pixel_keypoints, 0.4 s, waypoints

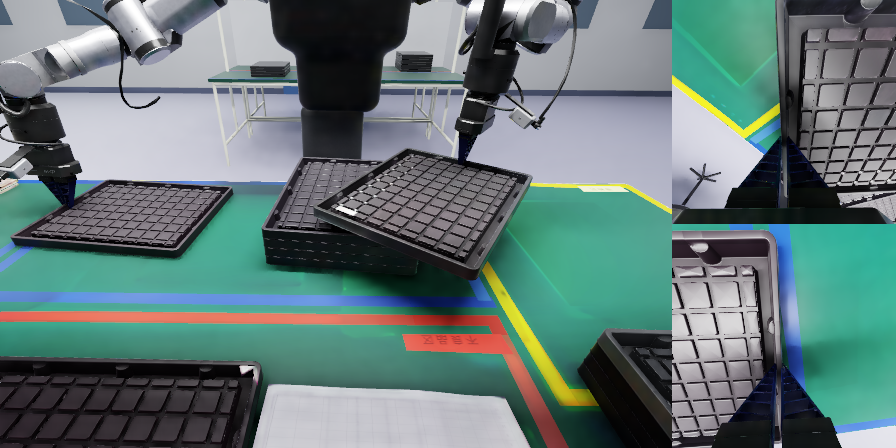R -658 -47 786, -3 91 40, -99 -7 10, 8. L 292 -143 740, -3 85 53, -61 41 -68, 9. Camera 406, 1 -84 -54

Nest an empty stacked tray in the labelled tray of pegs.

R218398500238472501230471500 L624331471607414483615412468
